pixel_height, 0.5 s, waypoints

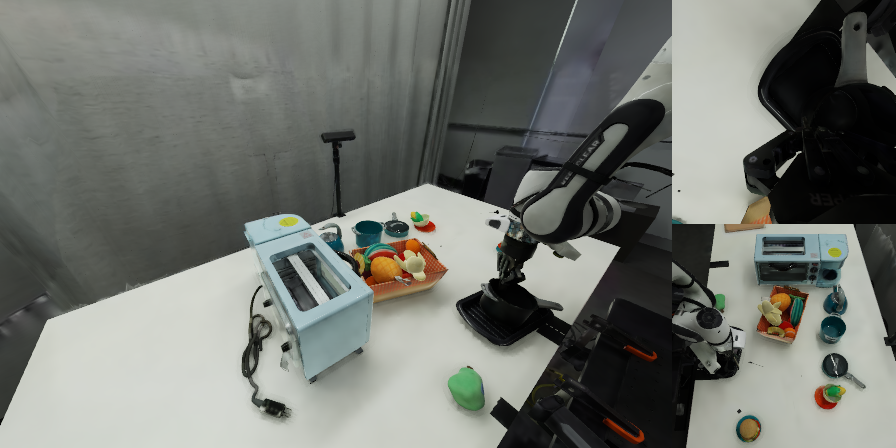R 480 518 493, -3 100 -9, -27 -9 -96, 4. Camera 587, -1 51 86, 100 2 0

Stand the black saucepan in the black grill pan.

R503286069500500500499
